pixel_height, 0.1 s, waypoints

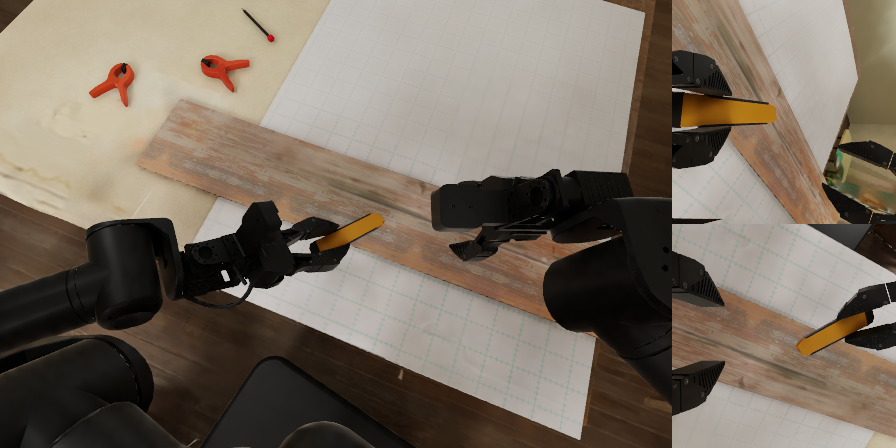R 194 605 251, -17 96 24, -2 -25 97, 60. L 0 675 252, 73 55 40, 47 2 -88, 35. Camera 792, 0 92 39, 100 0 0

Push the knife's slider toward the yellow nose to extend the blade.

R440223189489483489499 L363242124502509498465
